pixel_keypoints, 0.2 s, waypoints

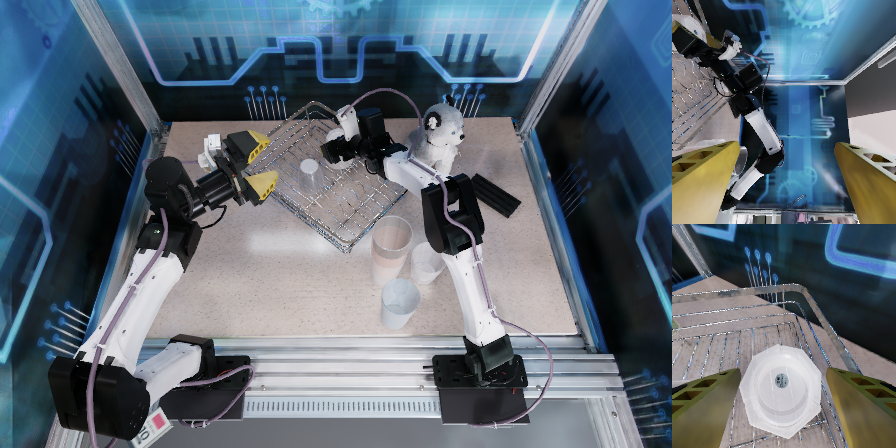R 8 -235 1126, -52 -33 79, 80 -53 30, 84. L -125 -118 751, 80 -52 30, -1 -51 -86, 92. Camera 961, -1 -51 -86

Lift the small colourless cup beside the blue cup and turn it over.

R528381488487385489520358492 L376452500428372497438433503
